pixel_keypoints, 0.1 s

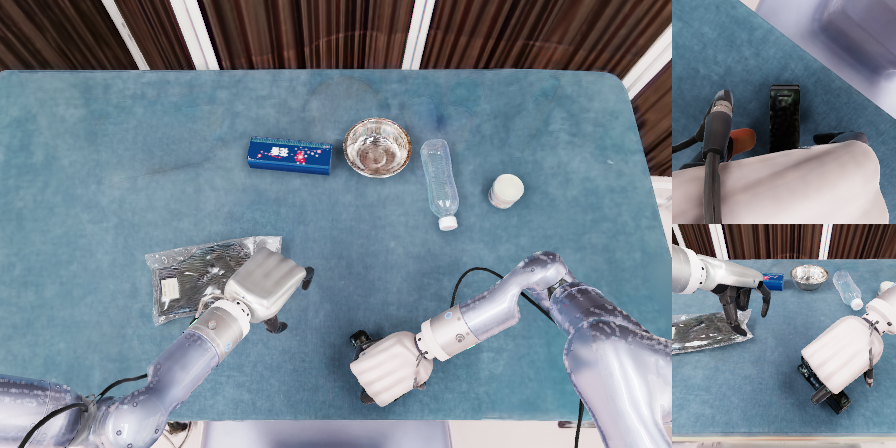R 77 241 776, 3 34 94, -82 54 -17, 53, tips 1 88 127, -9 132 150, -15 76 83, -32 81 78, -49 78 72. L -68 127 741, 38 53 76, 49 -81 32, 59, tips 8 84 129, 24 134 145, 24 81 83, 41 86 74, 58 82 68. Camera 843, 0 -35 -94

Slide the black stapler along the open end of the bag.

R552712500565697501527739499t500500500i500500500 L419568500471586501443655499i500500500
